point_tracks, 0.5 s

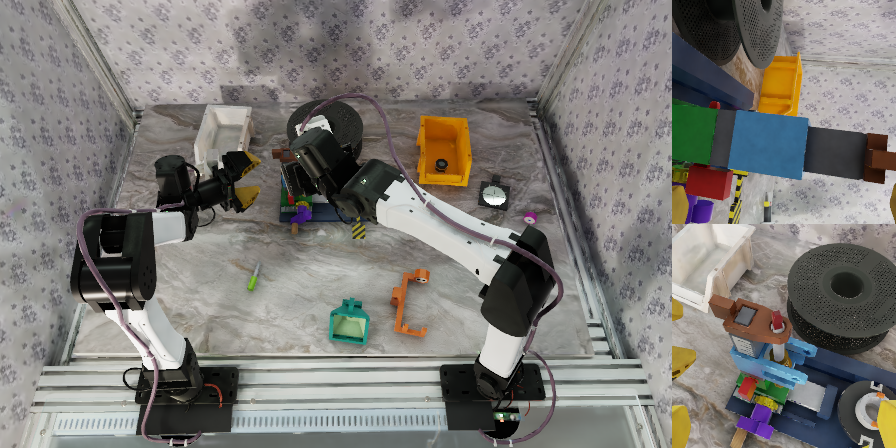R -41 -116 858, -28 -35 89, 93 -34 16, 79. L -180 -105 987, 82 -37 44, 14 -61 -78, 83. Camera 947, -1 -49 -87
0: (331.7, 180.1, 0.751)
1: (290.6, 172.4, 0.850)
2: (338.5, 156.0, 0.866)
10: (204.0, 195.4, 0.934)
11: (255.1, 160.0, 0.946)
12: (255.1, 192.0, 1.027)

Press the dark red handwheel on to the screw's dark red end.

0: (331.8, 180.2, 0.751)
1: (290.6, 172.5, 0.850)
2: (338.7, 156.0, 0.866)
10: (192.9, 188.0, 0.907)
11: (246.7, 153.8, 0.932)
12: (240.2, 183.5, 1.014)
